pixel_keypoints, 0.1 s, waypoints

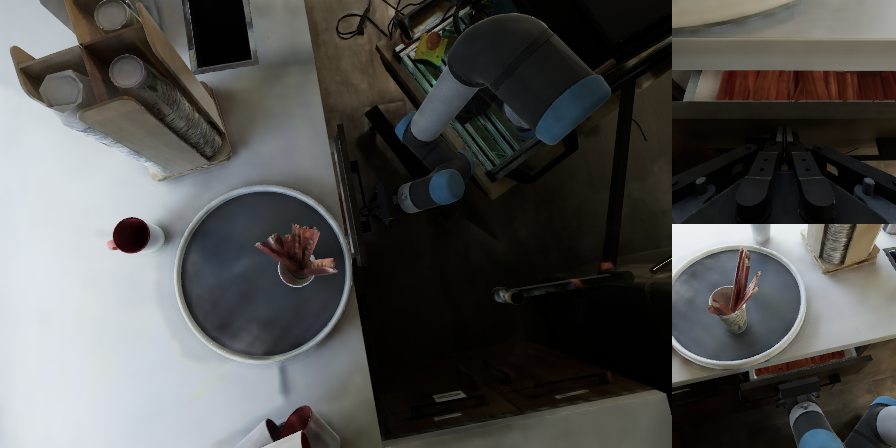R 85 -35 1165, -62 18 76, -17 -98 10, 1. Camera 1095, 0 -10 -99

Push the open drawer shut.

R548471498518489499517482498
